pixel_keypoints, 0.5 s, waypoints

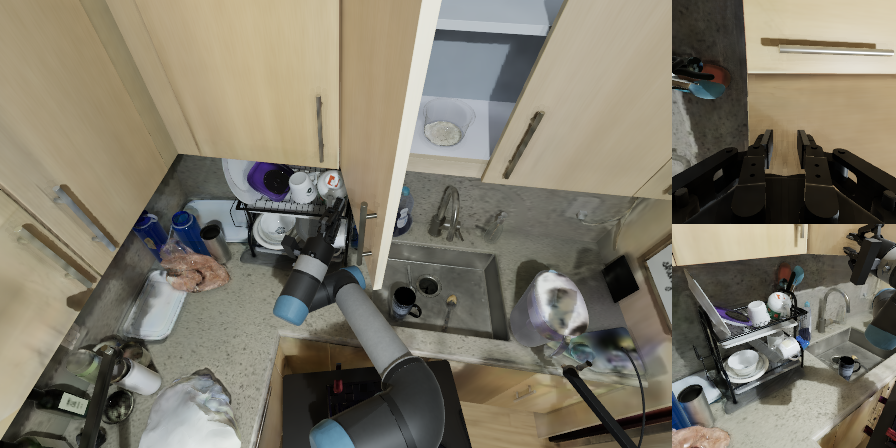R 8 -43 884, 39 -85 35, -9 -42 -90, 25. Camera 1300, 0 -60 -80

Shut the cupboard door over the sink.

R500535503519477490518472516
